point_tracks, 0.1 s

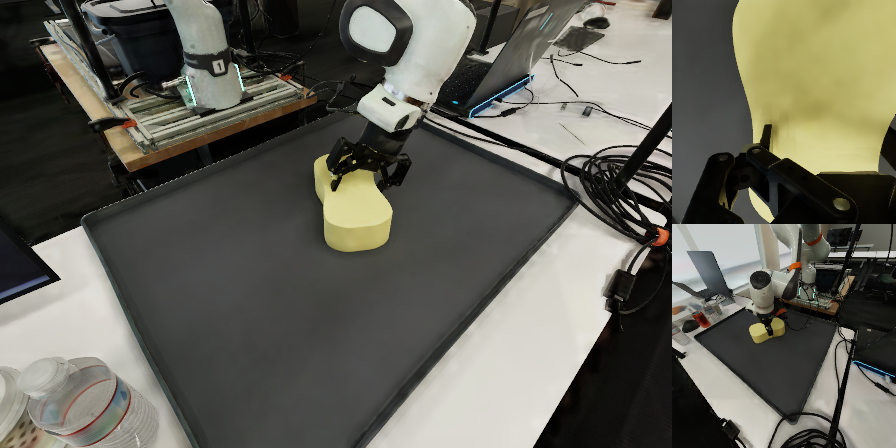R 35 -60 642, -37 69 62, 91 14 38, 88. Camera 465, 1 -70 -72
0: (381.3, 142.0, 0.567)
1: (328.2, 188.7, 0.621)
2: (377.4, 198.5, 0.662)

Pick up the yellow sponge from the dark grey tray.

0: (367.6, 147.0, 0.581)
1: (319.0, 193.6, 0.638)
2: (368.5, 201.2, 0.676)
